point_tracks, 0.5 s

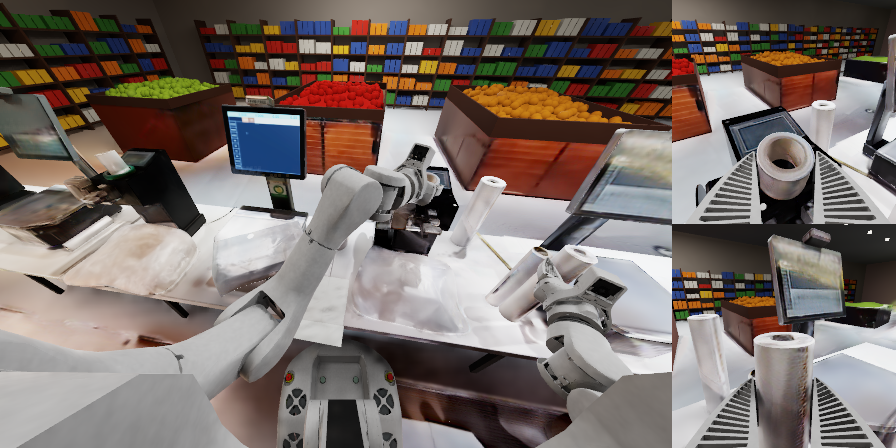R 600 120 539, 67 -30 68, 73 46 -51, 62. L 275 -120 614, 60 -19 78, 76 44 -48, 63. Base. Camera 775, 1 -75 -66
0: (568.2, 294.1, 0.458)
1: (544.2, 261.1, 0.560)
2: (584.5, 278.9, 0.518)
10: (415.4, 185.9, 0.521)
11: (441.4, 188.9, 0.594)
12: (414.3, 179.4, 0.634)
base: (0.000, 0.000, 0.000)

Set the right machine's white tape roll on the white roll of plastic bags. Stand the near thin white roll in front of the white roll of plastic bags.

0: (566.8, 291.9, 0.454)
1: (552.3, 263.3, 0.546)
2: (572.8, 272.3, 0.525)
10: (415.5, 186.0, 0.521)
11: (434.5, 186.6, 0.603)
12: (420.8, 181.8, 0.624)
